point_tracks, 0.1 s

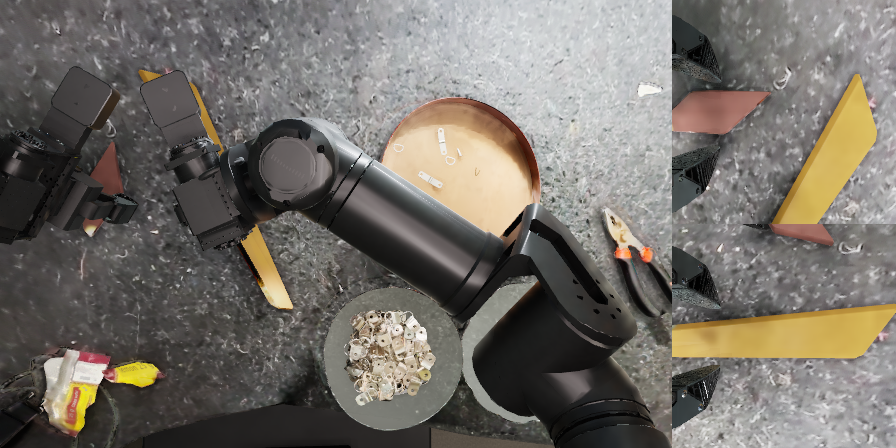R -144 -34 842, -12 -4 99, 91 -41 9, 58. L -299 -47 831, 1 -8 100, 85 52 3, 63. Camera 873, 8 -4 -100
0: (219.3, 198.0, 0.723)
1: (196.9, 209.7, 0.839)
2: (252.6, 185.4, 0.846)
10: (61.6, 189.0, 0.711)
11: (129.9, 204.0, 0.833)
12: (73.5, 169.6, 0.830)

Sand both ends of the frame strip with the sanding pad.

0: (219.8, 198.5, 0.729)
1: (198.2, 209.8, 0.845)
2: (252.9, 185.7, 0.851)
10: (61.5, 190.0, 0.717)
11: (128.3, 205.2, 0.838)
12: (72.5, 170.8, 0.835)
